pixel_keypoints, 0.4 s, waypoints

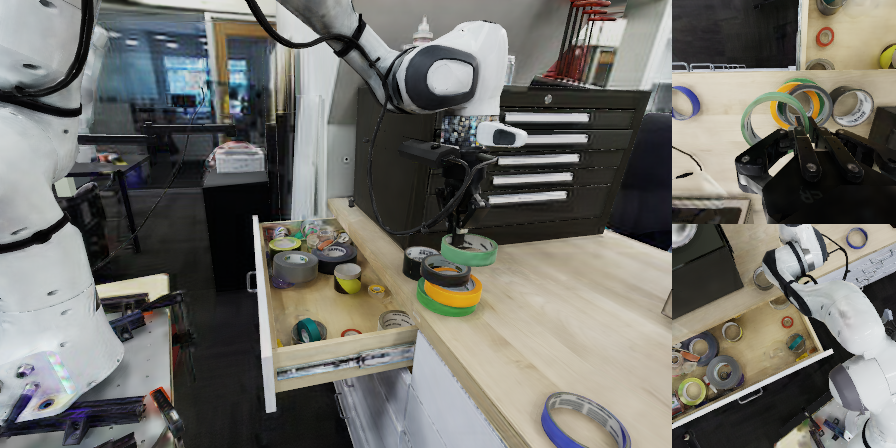R 223 25 611, 1 94 34, -24 -33 92, 9. Camera 380, 2 -93 -36

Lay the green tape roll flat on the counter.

R670507366659612385651601375
